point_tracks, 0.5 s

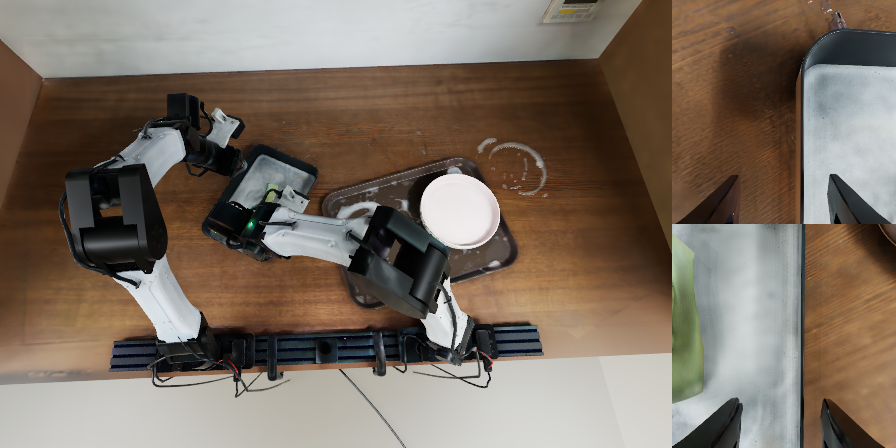R -122 13 839, 2 -10 100, 89 46 3, 38. L -242 -146 908, 33 3 94, 89 33 -32, 43. Camera 843, -1 -36 -93
0: (271.5, 236.7, 0.720)
1: (270.1, 223.8, 0.838)
2: (293.1, 235.7, 0.840)
10: (203.3, 153.4, 0.794)
11: (246.6, 167.5, 0.897)
12: (225.7, 160.3, 0.918)

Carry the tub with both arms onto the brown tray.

0: (275.3, 240.7, 0.736)
1: (274.3, 228.0, 0.855)
2: (297.2, 239.7, 0.856)
10: (206.9, 157.9, 0.805)
11: (249.2, 172.4, 0.908)
12: (228.8, 165.2, 0.928)
